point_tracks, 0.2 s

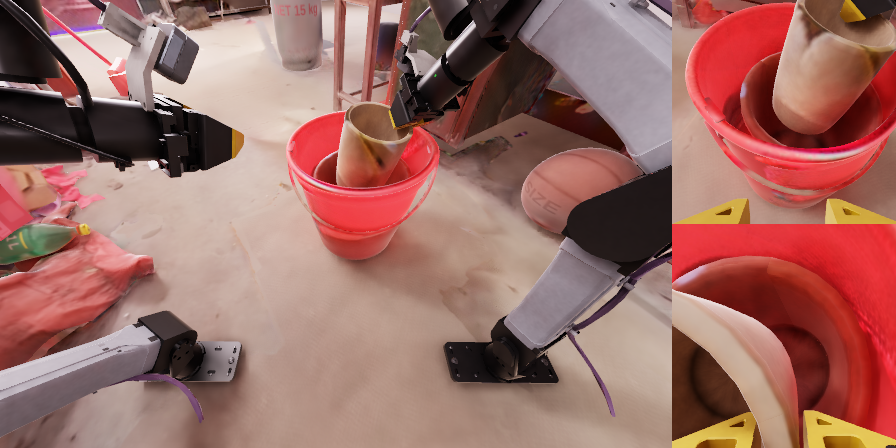R 127 -199 464, -37 21 91, 89 -20 41, 12. L -141 -117 309, 64 -25 73, 74 45 -50, 25. Camera 562, -1 -64 -77
0: (449.7, 75.3, 0.355)
1: (394.2, 123.0, 0.457)
2: (407.0, 122.6, 0.470)
10: (104.5, 131.0, 0.222)
11: (237.7, 139.5, 0.298)
12: (219.9, 130.3, 0.320)

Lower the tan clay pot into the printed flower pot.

0: (426.1, 98.5, 0.397)
1: (386.9, 140.1, 0.505)
2: (394.4, 138.4, 0.512)
10: (104.5, 130.9, 0.222)
11: (237.9, 139.5, 0.298)
12: (219.7, 130.2, 0.321)
